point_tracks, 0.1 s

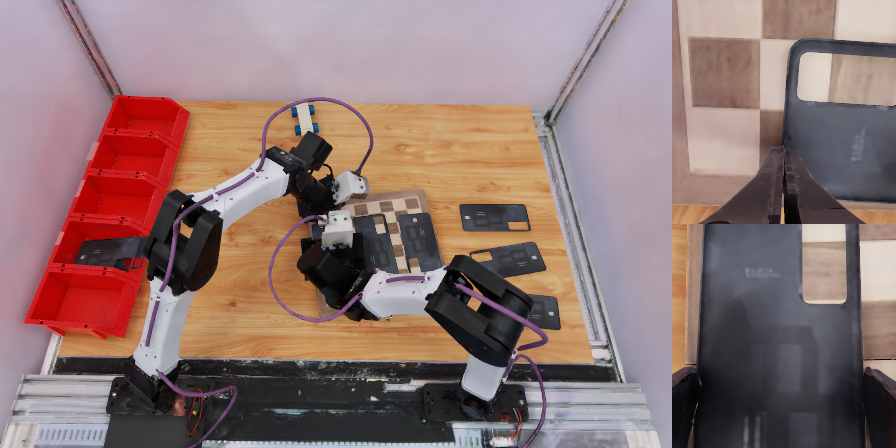R -9 69 1048, -10 -49 86, 99 -9 6, 76. L -30 -11 1087, 47 36 80, 18 85 -49, 1. Camera 992, 1 -49 -87
0: (337.6, 288.8, 0.945)
1: (310.2, 257.5, 1.045)
2: (353.7, 253.4, 1.051)
10: (294.2, 197.6, 0.990)
11: (323.4, 223.0, 1.082)
12: (322.0, 215.3, 1.092)

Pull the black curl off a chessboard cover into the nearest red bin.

0: (342.2, 295.2, 0.956)
1: (317.9, 267.6, 1.063)
2: (357.7, 262.1, 1.064)
10: (293.3, 189.9, 0.967)
11: (325.1, 213.4, 1.060)
12: (323.6, 205.7, 1.069)
